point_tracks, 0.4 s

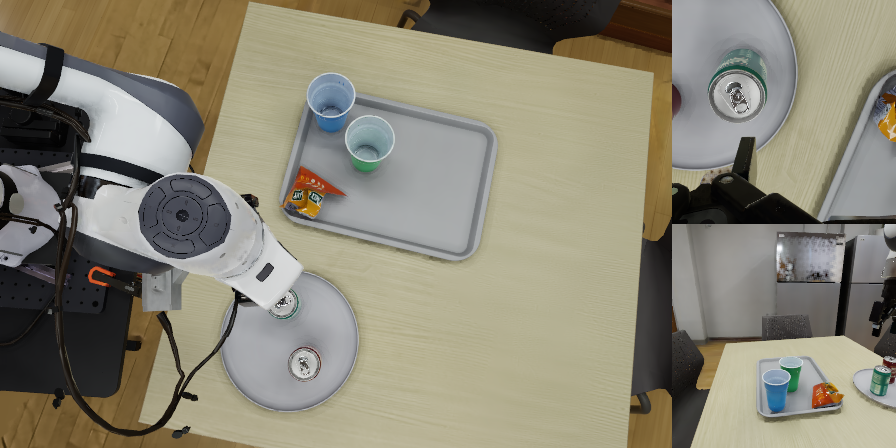R -117 46 735, 2 15 99, -7 -99 15, 86. Camera 985, 1 -20 -98
0: (240.6, 246.0, 0.616)
1: (259.1, 290.7, 0.726)
2: (255.6, 219.5, 0.743)

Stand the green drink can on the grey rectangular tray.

0: (248.4, 298.1, 0.685)
1: (279.0, 333.1, 0.791)
2: (272.0, 267.4, 0.811)
